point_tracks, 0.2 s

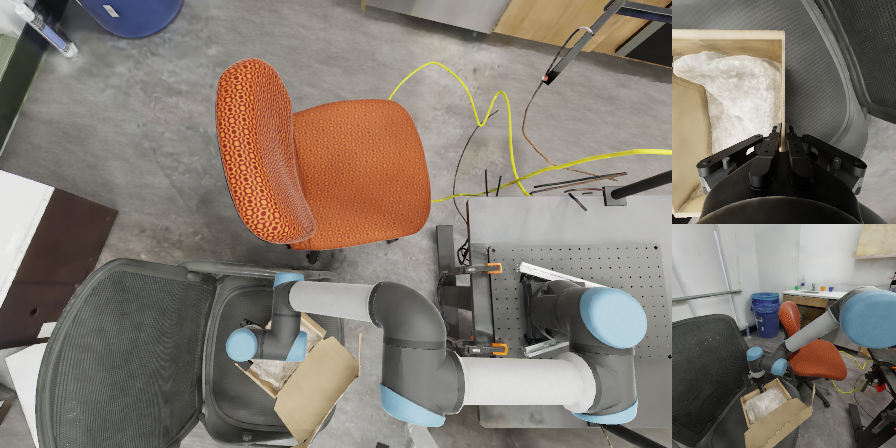R -230 339 1286, 1 15 99, -78 -62 10, 5. Camera 1868, 0 -15 -99
0: (254.7, 337.1, 1.168)
1: (265.5, 335.0, 1.285)
2: (259.5, 329.8, 1.288)

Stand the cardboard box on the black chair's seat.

0: (258.9, 333.3, 1.173)
1: (270.4, 333.6, 1.289)
2: (262.1, 324.4, 1.294)
